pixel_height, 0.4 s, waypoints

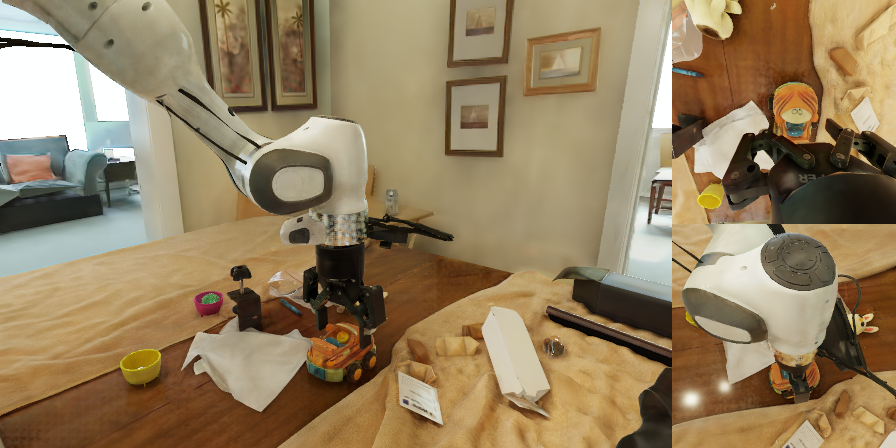R 7 362 611, 2 100 0, 75 -2 -66, 88. Camera 417, 0 27 96, 100 1 0

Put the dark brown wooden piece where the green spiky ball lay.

R358311101499470502496
